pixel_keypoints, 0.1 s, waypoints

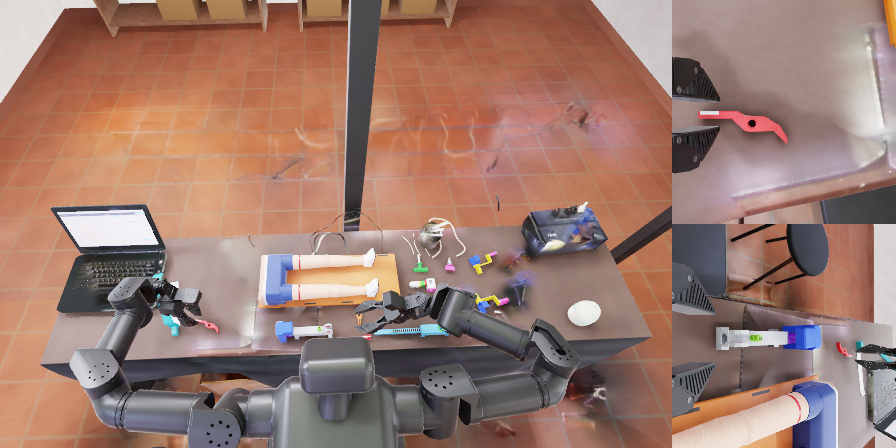R 77 323 1220, -76 38 53, -5 -84 54, 46. L -511 341 1318, 18 55 82, -14 84 -53, 24. Camera 1339, 0 -54 -84

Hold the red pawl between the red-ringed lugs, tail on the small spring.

R552629500524660498522627502 L345624507360649509363635505
